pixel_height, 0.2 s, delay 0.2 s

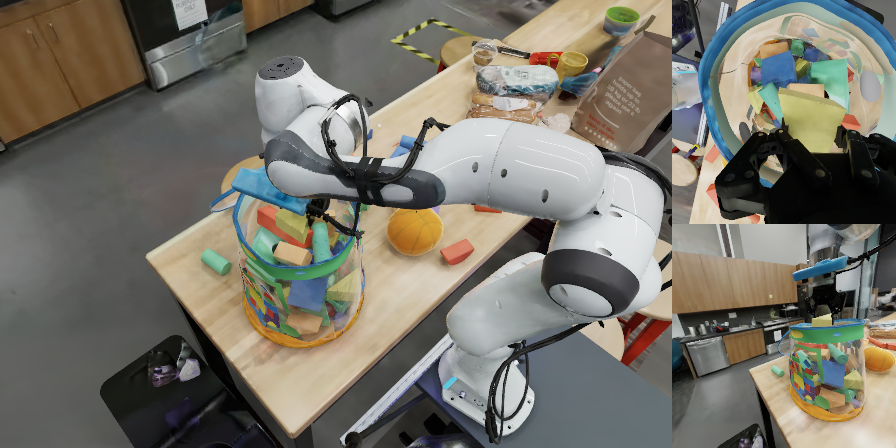R -73 746 606, 1 100 -1, -90 2 44, 53. Camera 1031, 0 79 62, 100 0 0

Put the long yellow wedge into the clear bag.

R298237216501497502460
